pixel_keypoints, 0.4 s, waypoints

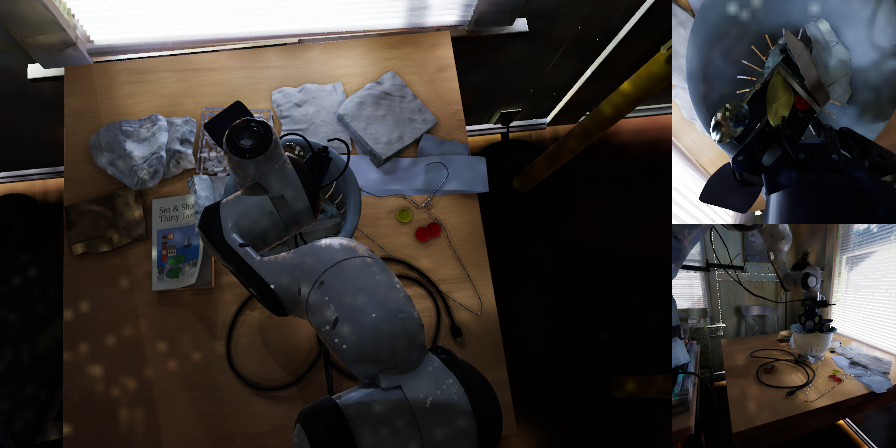R -127 -35 1177, -1 25 97, -30 92 -24, 50. Camera 1265, 0 -24 -97

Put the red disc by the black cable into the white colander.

R430445499442450498431495500
